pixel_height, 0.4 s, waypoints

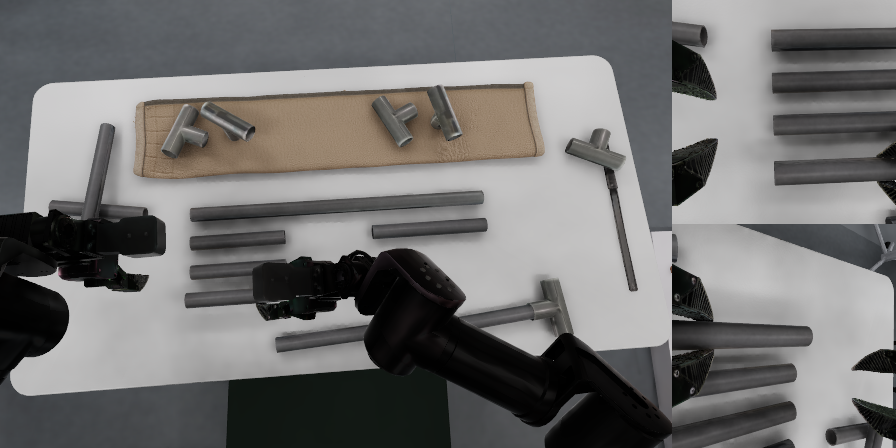R -109 796 53, -65 76 -4, -7 0 100, 27. L -304 758 103, 13 99 1, 8 0 -100, 38. Camera 842, 3 97 22, 100 -3 0

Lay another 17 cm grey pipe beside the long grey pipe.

R263296028500500499473 L134264084500499500501
